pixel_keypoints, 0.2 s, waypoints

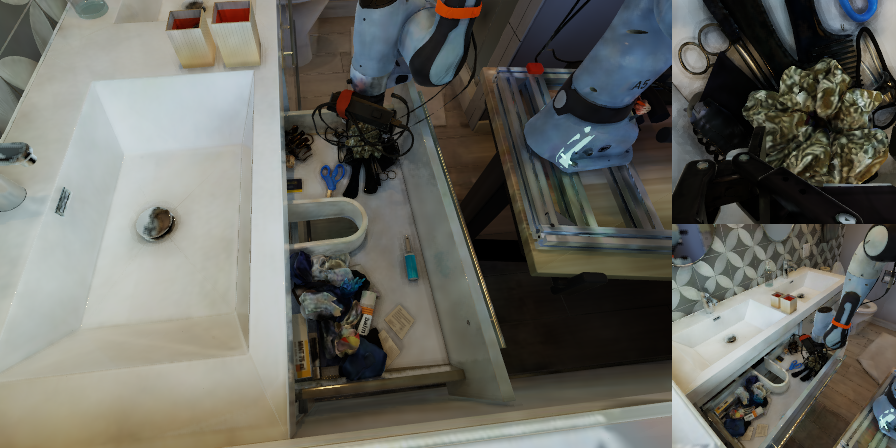R 75 -236 832, 0 45 89, -90 -39 20, 85. Camera 435, 0 -45 -89

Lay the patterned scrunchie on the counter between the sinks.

R531325524544386521509367520
